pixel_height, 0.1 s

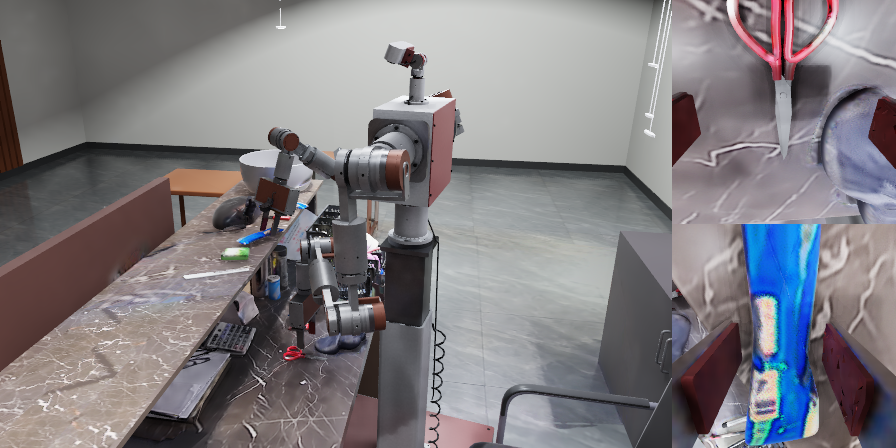R -223 685 1827, -25 96 -15, -74 -9 67, 42. L -93 970 1621, 1 100 -1, 33 1 94, 84. Camera 1043, 0 34 94, 100 0 0

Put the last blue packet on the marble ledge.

R269231354500500500515 L306337074500500500501
